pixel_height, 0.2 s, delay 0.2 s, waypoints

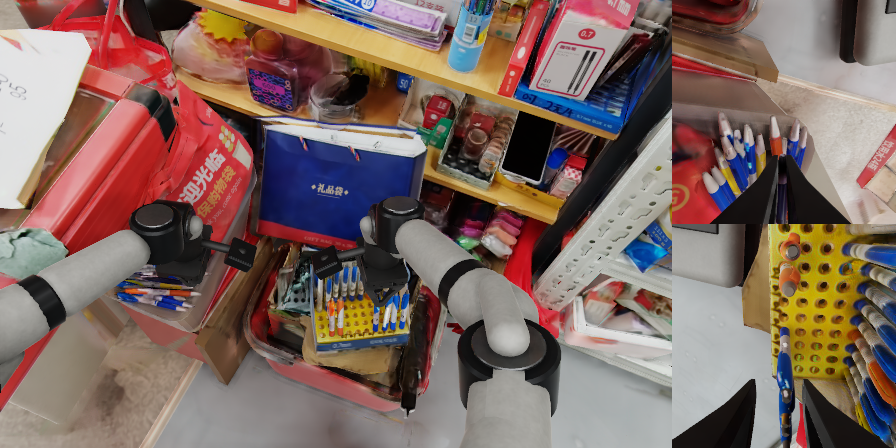R 89 901 365, 1 94 -34, -15 33 93, 29. L -225 888 382, -7 98 -19, -10 -20 -98, 5. Camera 970, 2 87 49, 100 -2 0

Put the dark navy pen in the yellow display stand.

R375281128494517506501 L208289106527553501495
